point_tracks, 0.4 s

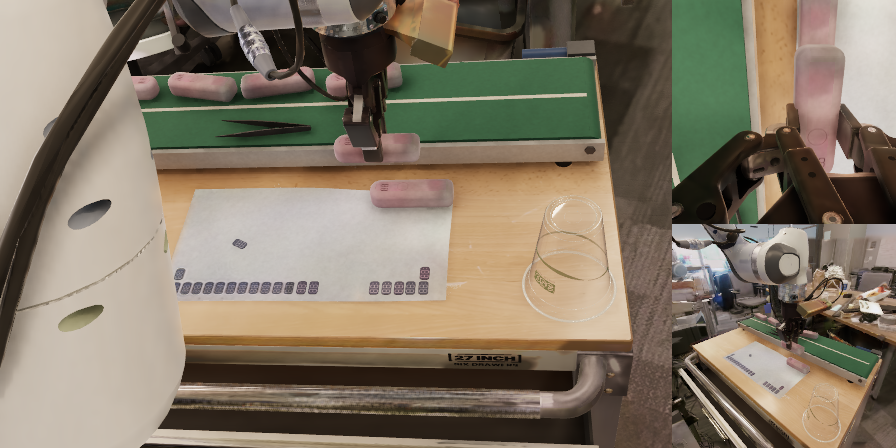R 44 -91 928, 16 68 71, -16 73 -66, 30. Camera 697, -16 -68 -72
0: (360.8, 54.5, 0.843)
1: (378.0, 128.6, 0.945)
2: (372.4, 158.1, 0.912)

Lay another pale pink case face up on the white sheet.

0: (330.0, 92.1, 0.820)
1: (349.4, 172.7, 0.913)
2: (347.0, 185.4, 0.899)
